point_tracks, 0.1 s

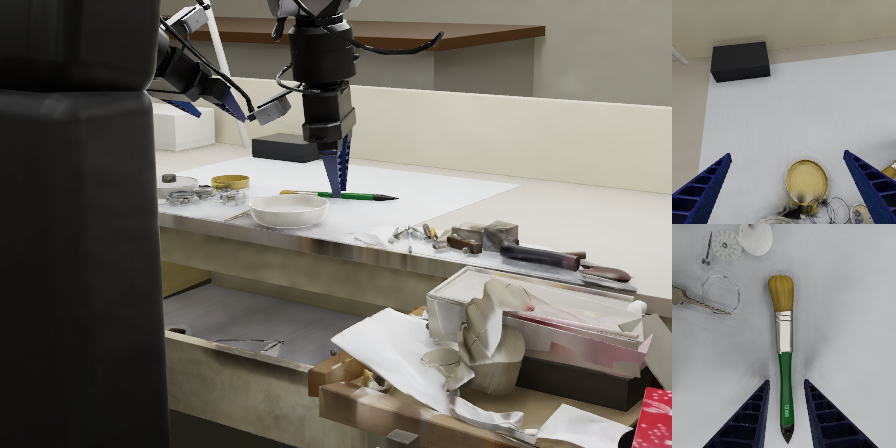R 4 -51 1572, 4 94 33, 23 -33 92, 32. L -177 -166 1664, 59 41 70, 72 13 -69, 103. Camera 335, -1 -97 -23
0: (335.4, 105.6, 1.532)
1: (334.3, 193.7, 1.548)
2: (342.6, 182.6, 1.596)
10: (162.6, 73.9, 1.581)
11: (245.3, 116.6, 1.622)
12: (192.8, 111.2, 1.707)

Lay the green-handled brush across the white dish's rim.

0: (336.0, 107.1, 1.532)
1: (335.0, 195.1, 1.547)
2: (343.1, 184.3, 1.595)
